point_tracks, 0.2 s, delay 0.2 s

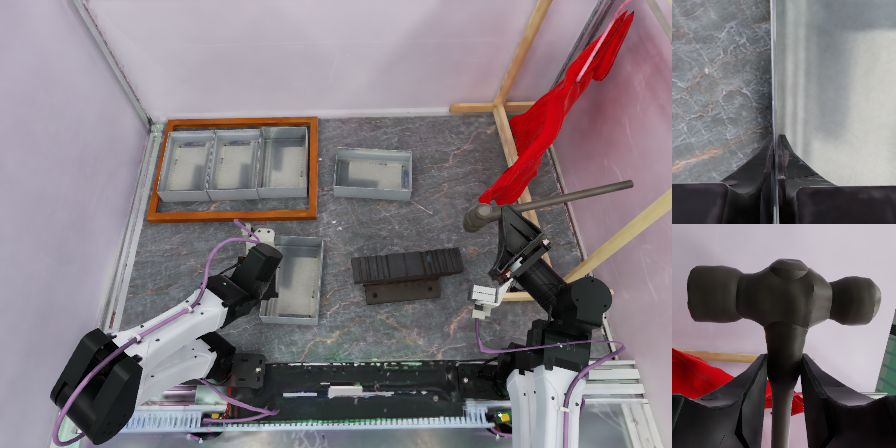R 294 -14 772, -63 -72 28, -15 -24 -96, 26. L -163 133 1027, 5 -19 98, 100 4 -4, 3. Camera 998, -2 -48 -88
0: (556.2, 267.4, 0.739)
1: (500.7, 219.3, 0.794)
2: (506.2, 212.7, 0.750)
10: (254.3, 299.4, 0.909)
11: (271.0, 281.4, 1.026)
12: (261.4, 281.0, 1.027)

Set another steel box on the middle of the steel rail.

0: (557.0, 267.0, 0.734)
1: (503.2, 216.1, 0.775)
2: (505.6, 213.6, 0.756)
10: (252.1, 290.3, 0.867)
11: (270.1, 277.2, 0.985)
12: (261.3, 276.2, 0.986)
